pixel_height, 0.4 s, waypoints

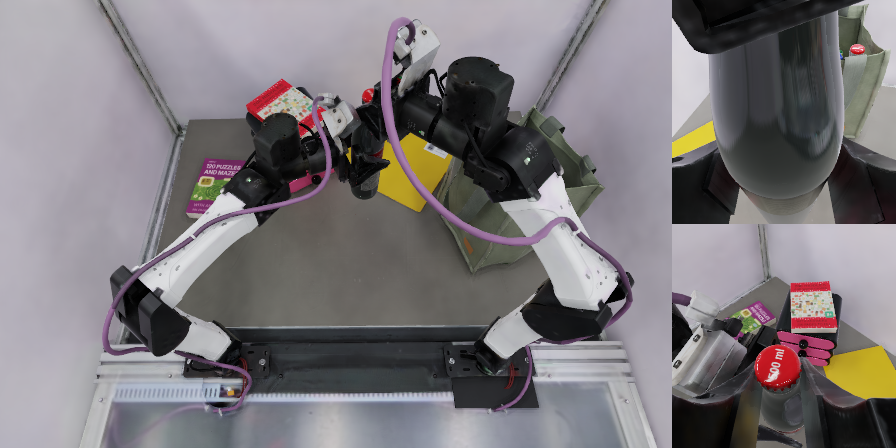R 32 449 472, -70 12 70, 71 0 71, 29. L 56 567 481, 93 2 37, 36 8 -93, 56. Camera 959, -3 87 49, 100 4 0

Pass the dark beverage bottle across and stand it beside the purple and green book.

R366093531506500507471 L378144404503498497460
